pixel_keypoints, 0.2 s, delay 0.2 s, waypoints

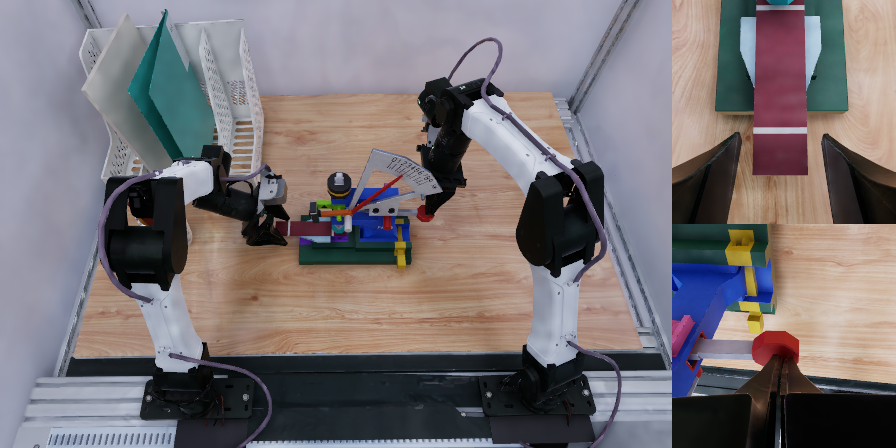R 185 -36 951, -13 54 83, 99 8 10, 0. L -109 9 1012, 87 26 41, -1 85 -53, 54. Camera 920, -1 -53 -85

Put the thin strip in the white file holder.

R609423520587480516597481516 L394483499449512515449500486
